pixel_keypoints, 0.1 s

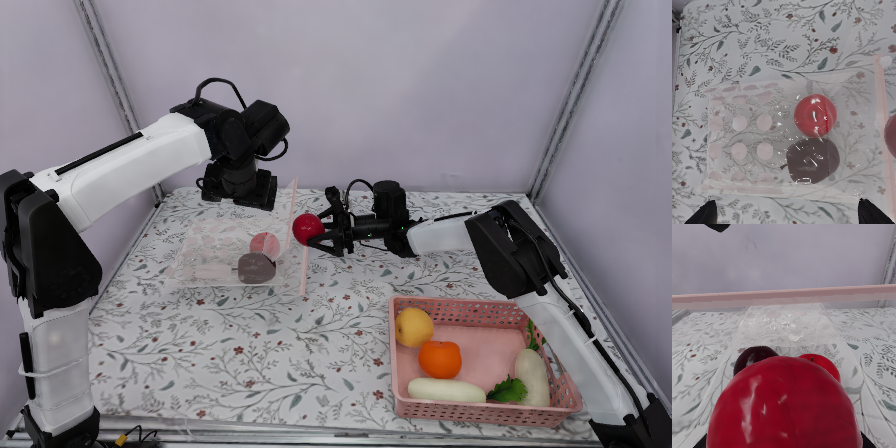R -53 18 831, -99 9 6, 0 -62 79, 67. L -185 -47 724, -18 30 94, 98 17 14, 80. Camera 668, -1 -76 -64

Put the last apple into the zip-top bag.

R522512504468535505470501498 L403426500433471501379458499
